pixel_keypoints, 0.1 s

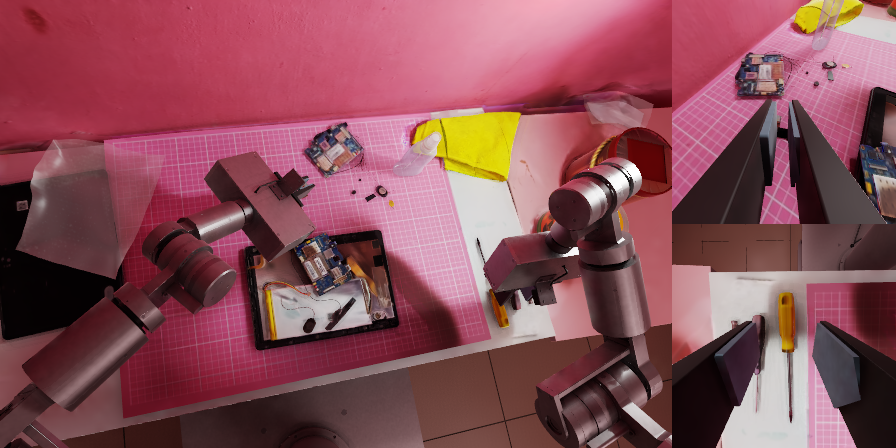R 299 115 737, -9 59 80, -97 13 -20, 41. L -56 -60 729, 48 -29 83, 62 78 -9, 8. Camera 743, 17 -25 -95

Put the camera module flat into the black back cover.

R711545500693598500660606500 L419470480469451484461435483
